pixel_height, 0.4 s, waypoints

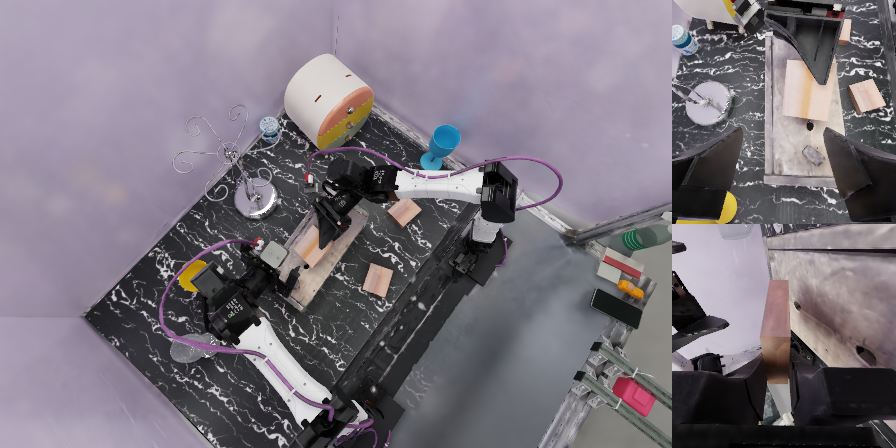R -22 852 200, -67 46 -59, 37 89 28, 21. L -118 796 151, 50 43 75, 82 5 -57, 90. Camera 1056, 1 96 28, 100 -1 0

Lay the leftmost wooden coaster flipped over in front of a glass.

R322239238499499512479 L294259259492515498501
